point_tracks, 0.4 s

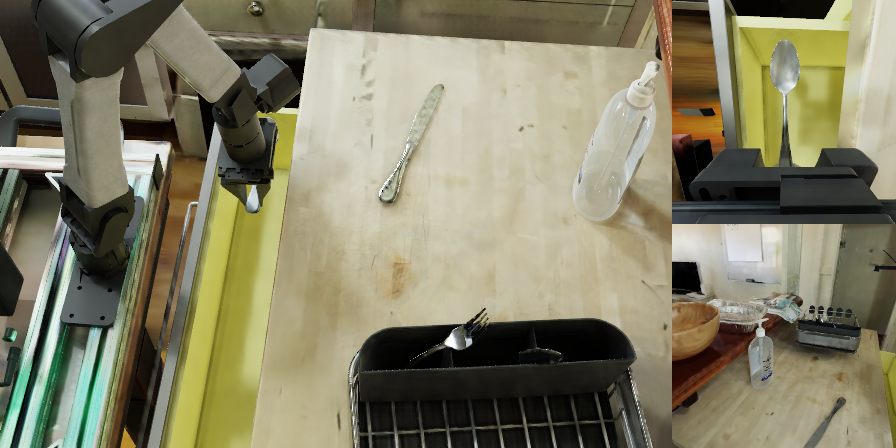R -127 -37 1267, 6 38 92, 100 5 -9, 20. Camera 1001, 0 -54 -84
0: (238.6, 164.1, 1.156)
1: (239.0, 199.1, 1.268)
2: (265.0, 200.3, 1.265)

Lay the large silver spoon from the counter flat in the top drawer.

0: (239.4, 180.7, 1.235)
1: (261.9, 224.2, 1.334)
2: (273.3, 224.3, 1.327)
